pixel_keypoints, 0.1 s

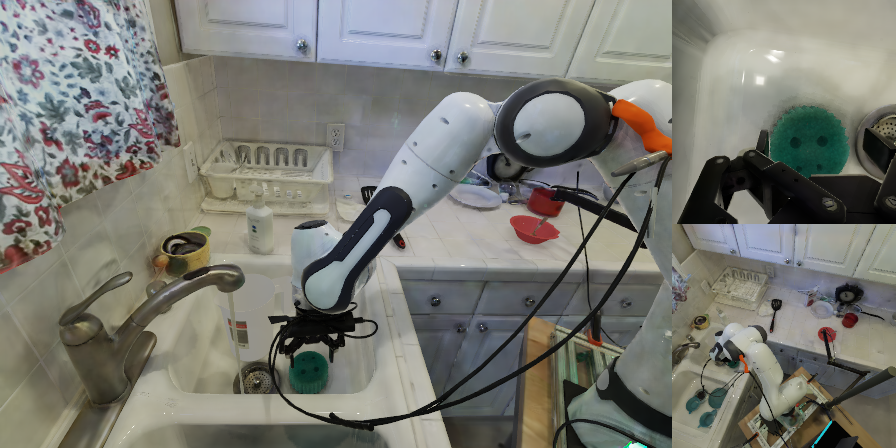R -56 329 769, -1 95 30, -98 5 -20, 88. Camera 569, 6 -85 -51

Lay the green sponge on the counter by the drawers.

R474656510496717508453726510
